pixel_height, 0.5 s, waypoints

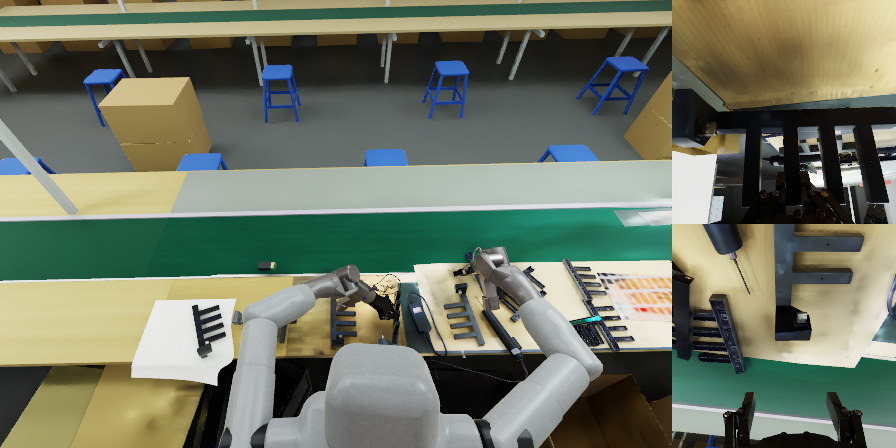R 470 1059 683, 4 90 44, -99 9 -9, 70. L 189 1109 544, 68 72 -12, 15 1 99, 14. Camera 1217, -1 75 66, 100 2 0

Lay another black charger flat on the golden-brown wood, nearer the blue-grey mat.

R467272158500500499500 L395312121501501498486
